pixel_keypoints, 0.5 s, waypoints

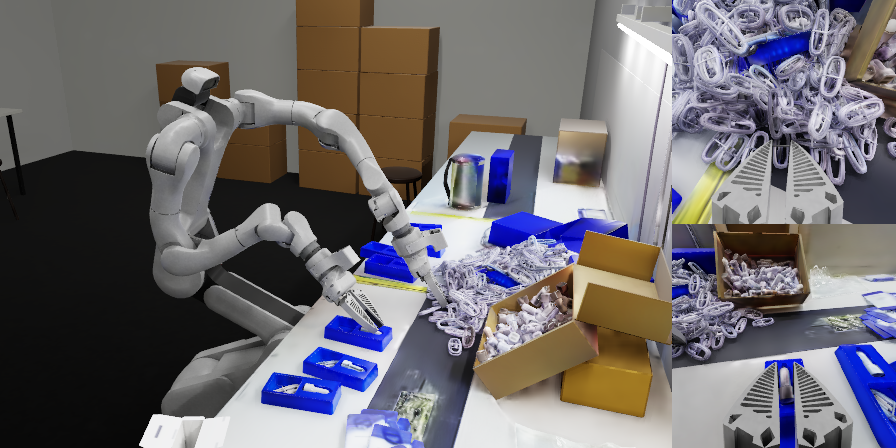R 102 260 1580, 66 74 -15, -50 29 -82, 25. L 308 219 1775, 50 82 28, -2 34 -94, 27. Base. Camera 836, 0 -94 -34

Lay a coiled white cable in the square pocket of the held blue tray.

R505599470541640481540646492 L577545491597600494594592489 B500500500
